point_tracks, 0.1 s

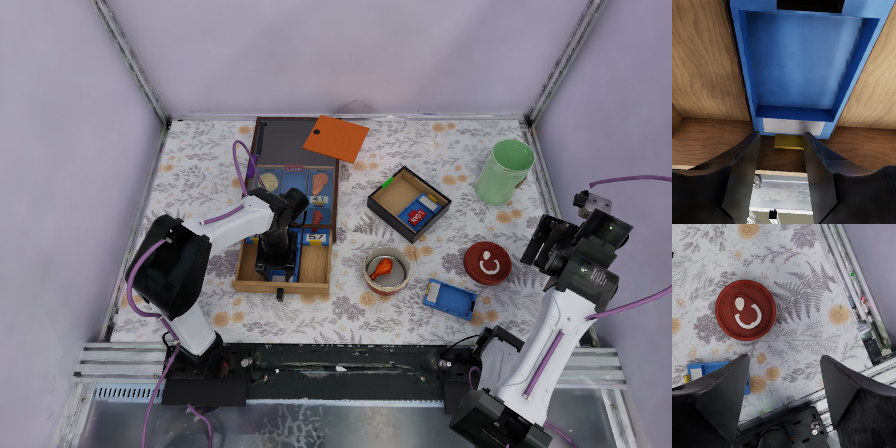R 427 67 814, 32 -20 93, 90 37 -23, 64. L -140 126 981, -3 53 85, 100 4 2, 39. Camera 966, -2 -49 -87
0: (560.3, 276.2, 0.703)
1: (527.6, 249.2, 0.824)
2: (570.2, 265.4, 0.805)
10: (273.1, 252.9, 0.879)
11: (290.3, 276.5, 0.981)
12: (265.8, 275.7, 0.980)

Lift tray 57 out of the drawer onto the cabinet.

0: (560.2, 276.1, 0.703)
1: (527.5, 249.0, 0.824)
2: (570.2, 265.3, 0.805)
10: (275.6, 253.8, 0.880)
11: (294.2, 278.9, 0.979)
12: (270.0, 278.2, 0.980)
